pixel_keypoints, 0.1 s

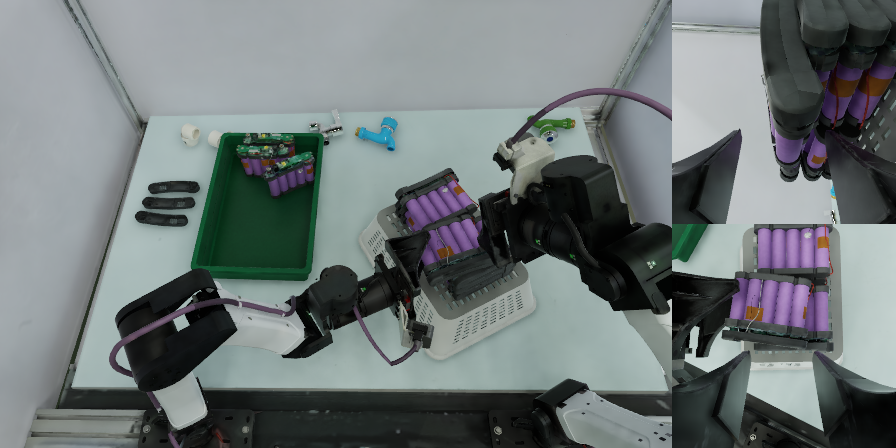R 236 10 741, -30 -25 92, 90 -39 19, 50. L 147 49 873, 92 -35 19, 6 59 80, 67. Camera 963, -6 -54 -84

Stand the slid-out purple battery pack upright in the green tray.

R720548500642525500683496500 L525583505586566506590523502
